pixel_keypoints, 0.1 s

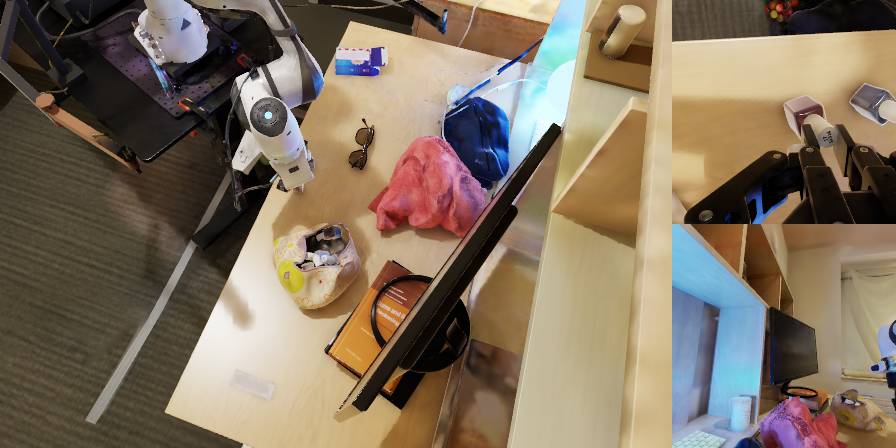R -94 -118 1259, 8 22 97, 36 -91 18, 19. Camera 1138, -1 -45 -89

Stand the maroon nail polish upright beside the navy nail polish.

R455406505460440505465423504
